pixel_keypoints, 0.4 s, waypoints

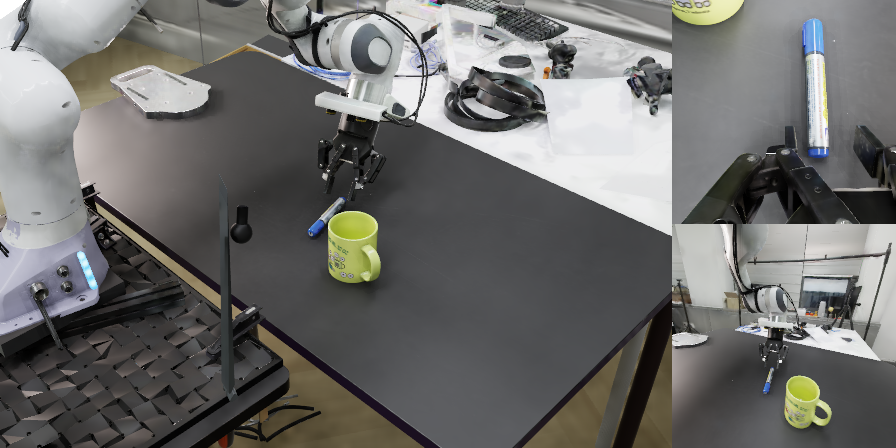R 8 -61 1580, -28 96 5, -89 -27 37, 50. Camera 907, 0 -81 -59

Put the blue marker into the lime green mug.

R517378499518474500484458502
